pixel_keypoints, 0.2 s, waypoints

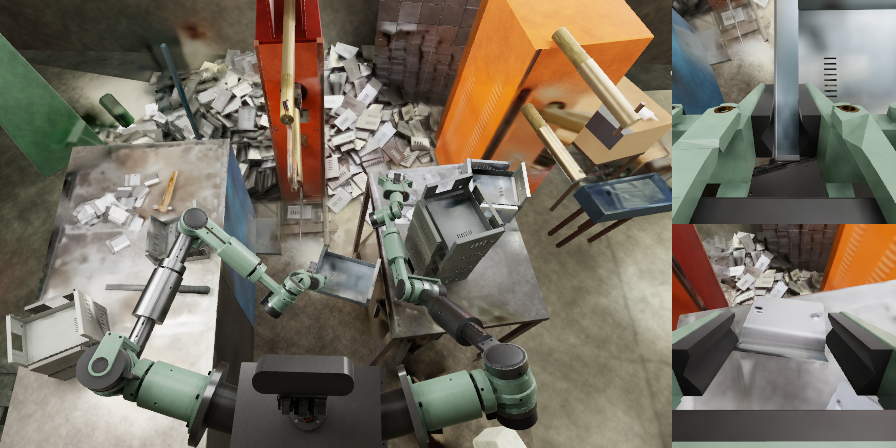R 244 -190 1643, 11 -44 89, 99 12 -7, 62. L -71 182 1386, 12 5 99, 96 25 -13, 12. Camera 1385, 1 -49 -87

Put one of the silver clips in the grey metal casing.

R560447500551430499567432500 L473582500482579501477577499
